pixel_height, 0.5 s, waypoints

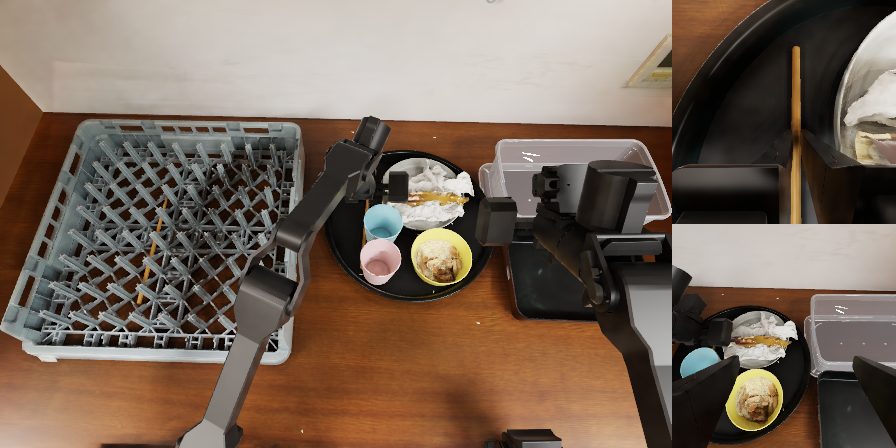R 278 528 294, -1 65 76, 100 1 1, 86. L 64 786 460, 20 93 30, 98 -18 -11, 4. Camera 805, -1 90 44, 100 1 0

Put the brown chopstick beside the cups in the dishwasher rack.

R527204277 L367190044502500500496
